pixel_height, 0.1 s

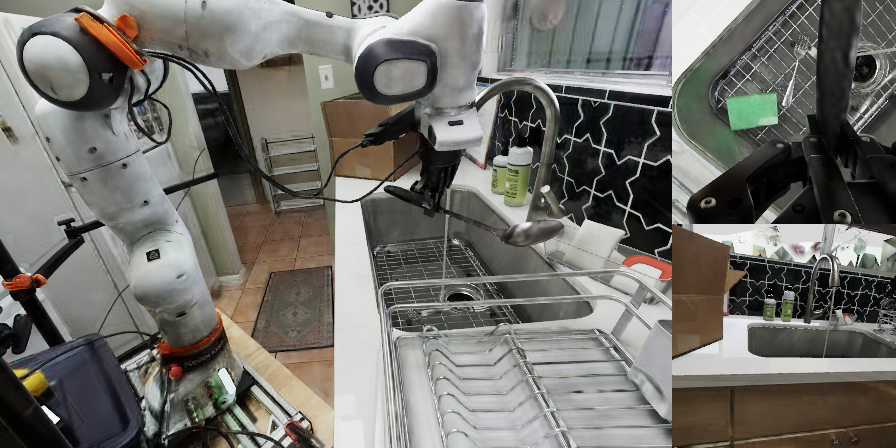R 155 275 591, -2 96 27, 71 -17 69, 16. Camera 707, -5 44 90, 99 12 0

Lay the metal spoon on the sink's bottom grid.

R424210410497506499484
